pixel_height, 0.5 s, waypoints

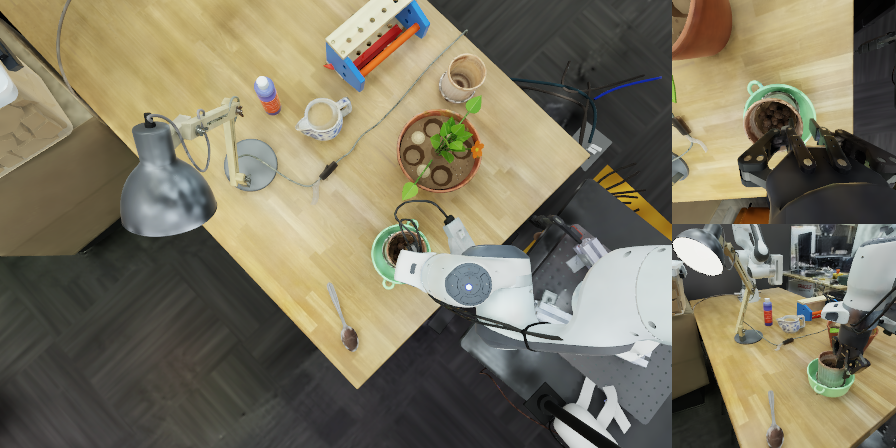R 199 961 -20, -4 100 6, 50 7 -86, 33. Camera 1051, 0 100 9, 100 0 0

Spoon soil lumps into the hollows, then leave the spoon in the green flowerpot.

R410271146501519492499
